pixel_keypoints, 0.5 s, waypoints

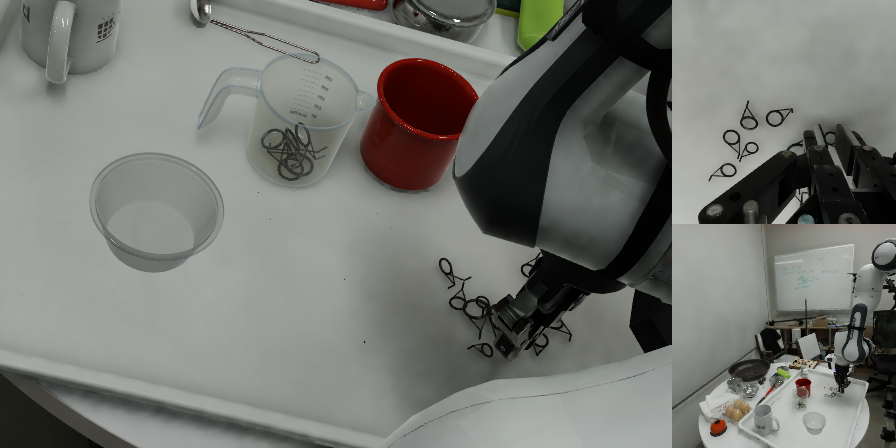R 140 87 856, -28 59 76, -72 39 -57, 15. Camera 705, 26 -59 -76

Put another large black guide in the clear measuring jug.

R743541519690659515665685519
